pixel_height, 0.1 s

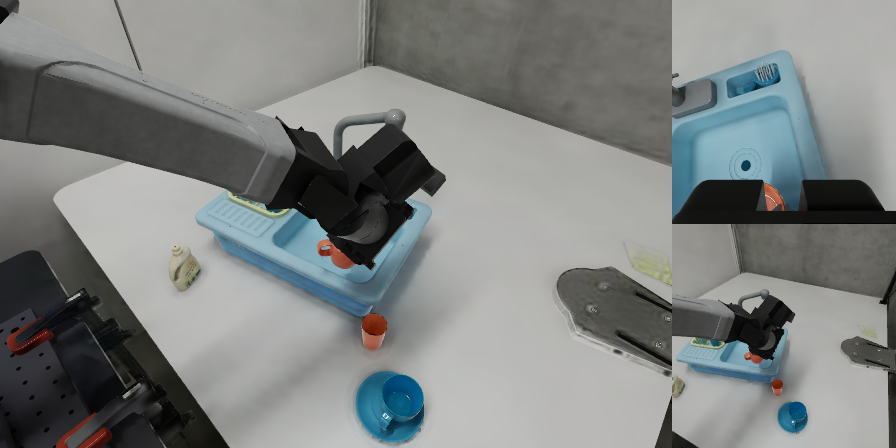R 38 409 379, 31 73 61, 71 24 -66, 2. Camera 568, 0 68 73, 100 0 0

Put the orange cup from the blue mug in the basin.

R358227177503489491498
